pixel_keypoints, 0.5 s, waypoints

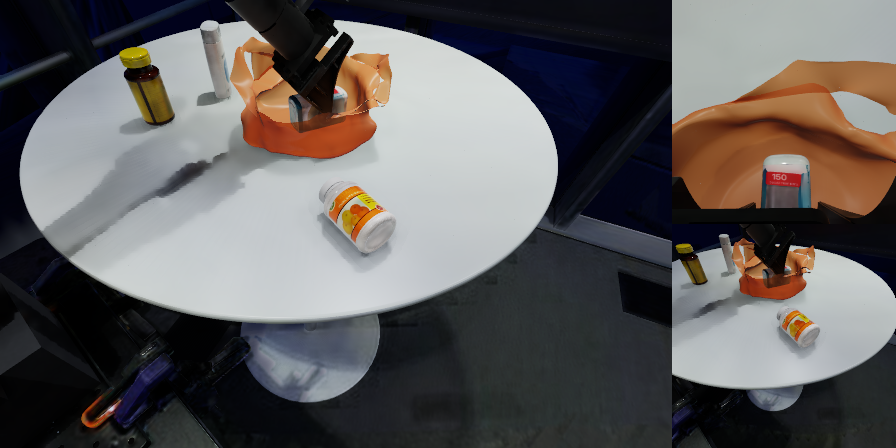R -31 -199 534, 56 24 79, 50 67 -55, 53. Camera 312, 3 -66 -75

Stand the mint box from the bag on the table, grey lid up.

R430252510474304505494335514
